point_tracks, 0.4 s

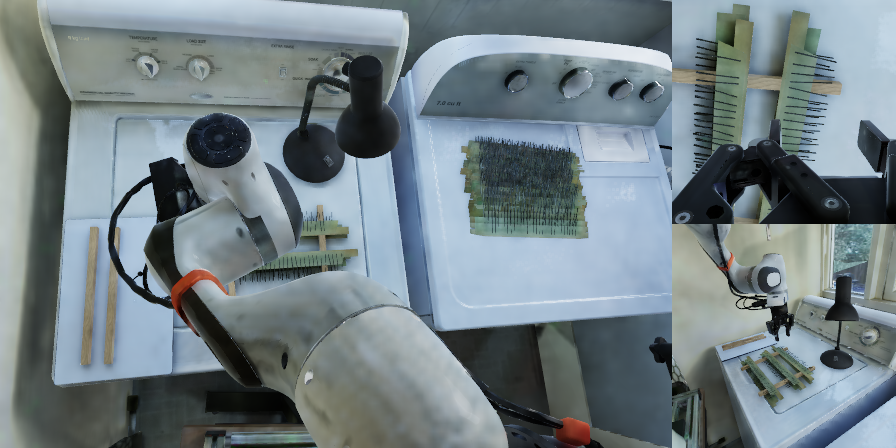R -191 -16 781, -19 22 96, -23 -96 18, 62. Camera 875, 21 -25 -95
0: (229.0, 197.0, 0.666)
1: (236.4, 236.9, 0.774)
2: (228.1, 194.4, 0.788)

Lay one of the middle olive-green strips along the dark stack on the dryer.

0: (237.8, 198.5, 0.664)
1: (239.6, 238.8, 0.769)
2: (237.8, 195.2, 0.787)
